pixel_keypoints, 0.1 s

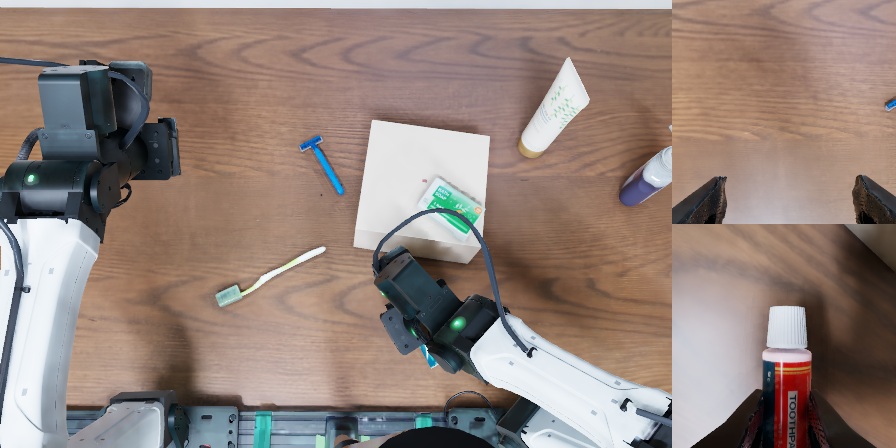R 106 128 862, -16 1 99, 85 -50 15, 21. L -237 -111 717, 1 -35 94, 100 1 -1, 61. Camera 895, 0 -33 -94

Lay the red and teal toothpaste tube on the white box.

R590635480550621481571602482 L279404500344370500286369500
